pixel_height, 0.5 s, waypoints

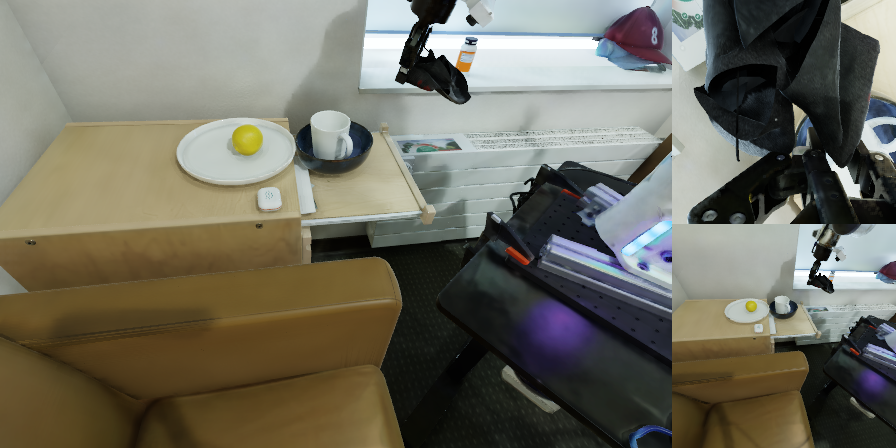R 158 273 704, -18 98 10, -39 3 -92, 19. Camera 487, 4 72 69, 100 -6 0

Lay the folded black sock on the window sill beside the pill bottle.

R413059225503482500481
